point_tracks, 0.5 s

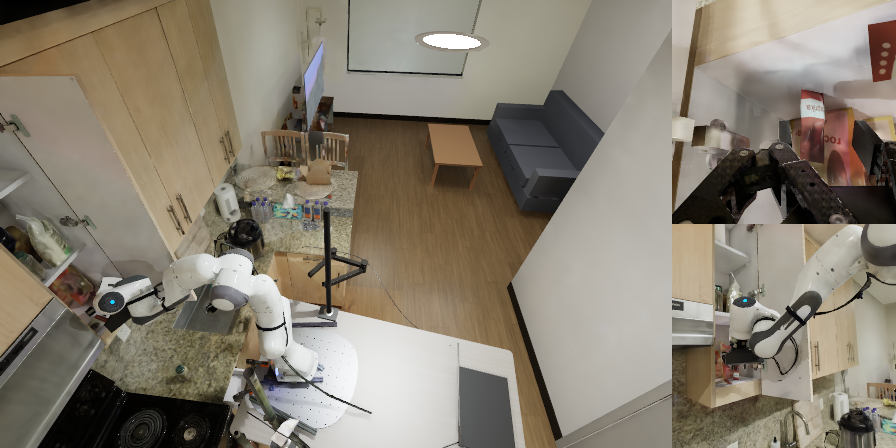R -951 314 1313, -63 16 76, -57 57 -59, 49. Camera 1858, 0 -72 -69
0: (106.5, 301.4, 1.222)
1: (112.2, 294.7, 1.334)
2: (95.3, 306.7, 1.293)

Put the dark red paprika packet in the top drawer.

0: (104.4, 300.3, 1.225)
1: (110.1, 294.0, 1.336)
2: (93.2, 306.1, 1.295)
